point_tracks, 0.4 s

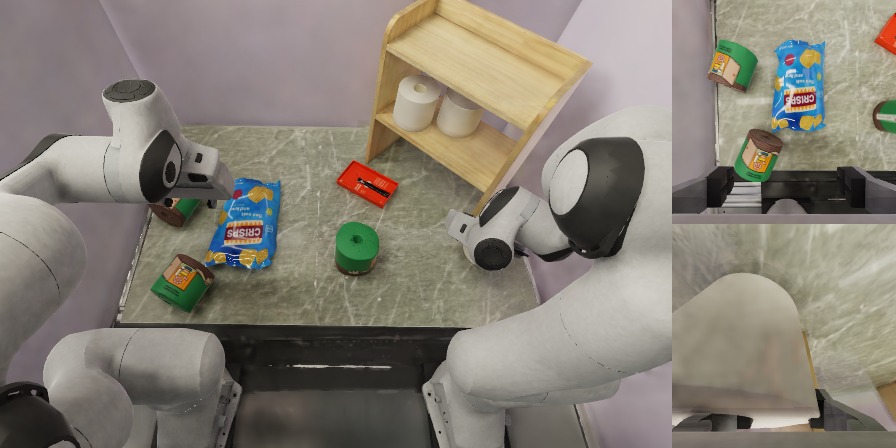R 394 11 974, 31 -17 93, -87 -43 21, 37. L -305 -45 758, -4 52 86, 100 3 3, 78. Camera 952, 3 -51 -86
0: (486.6, 237.5, 0.862)
1: (493.8, 232.9, 0.968)
2: (473.2, 223.6, 0.980)
10: (169.5, 164.5, 0.655)
11: (213.3, 203.2, 0.759)
12: (165.7, 201.4, 0.756)

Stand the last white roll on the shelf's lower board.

0: (488.9, 236.8, 0.856)
1: (495.7, 232.4, 0.962)
2: (477.0, 223.8, 0.974)
